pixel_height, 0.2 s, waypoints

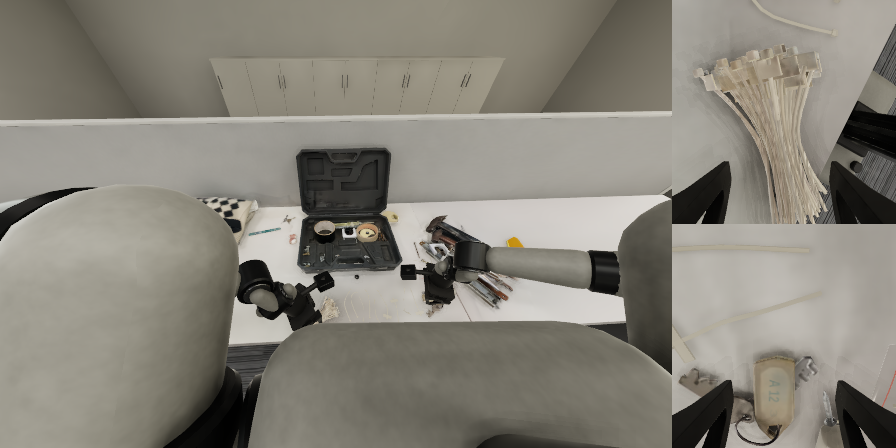R 297 580 265, -1 100 -1, 26 1 97, 56. L -60 553 189, 41 91 3, 49 -19 -85, 54. Base. Camera 606, 0 71 71, 100 0 0

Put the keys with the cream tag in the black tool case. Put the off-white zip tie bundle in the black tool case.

R429295022501499500502 L316314050500502499501 B500500500
